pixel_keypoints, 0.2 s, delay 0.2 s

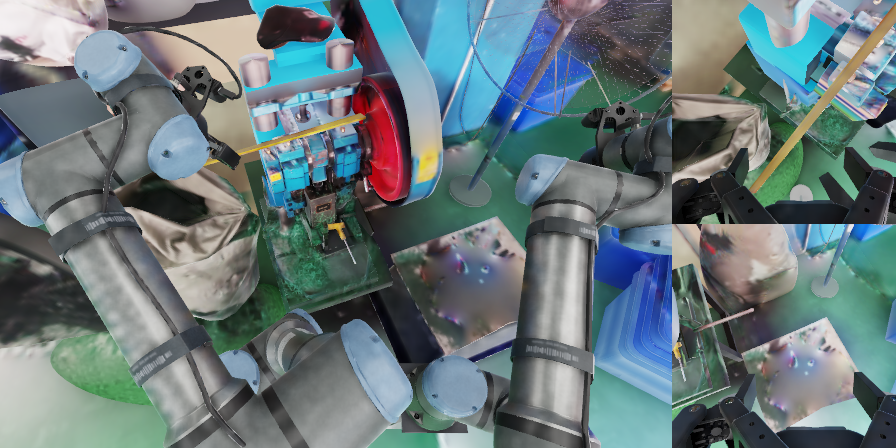R 476 -96 750, 1 6 100, 100 2 -1, 88. L -246 -142 732, 13 20 97, 86 47 -21, 88. Camera 1055, 1 -54 -84

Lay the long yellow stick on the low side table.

L363325511409406479389357514
